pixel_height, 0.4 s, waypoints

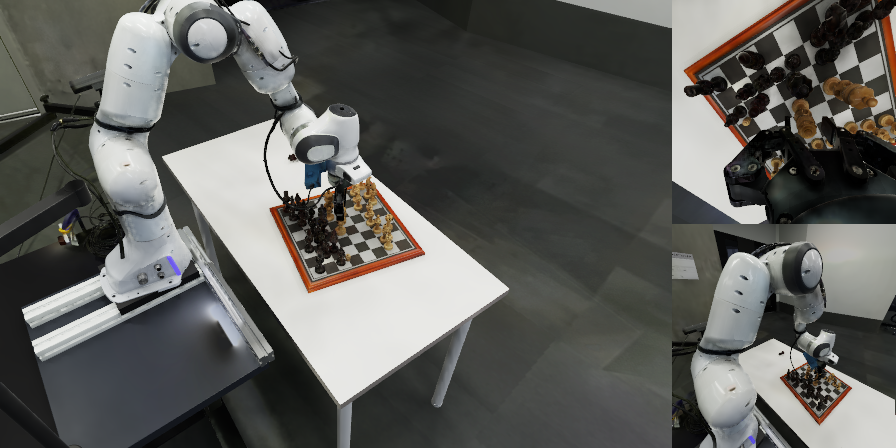R 14 906 998, 0 100 -1, 10 1 100, 48. Camera 1013, 0 69 72, 100 0 0

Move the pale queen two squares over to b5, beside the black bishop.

R341213100501500500501
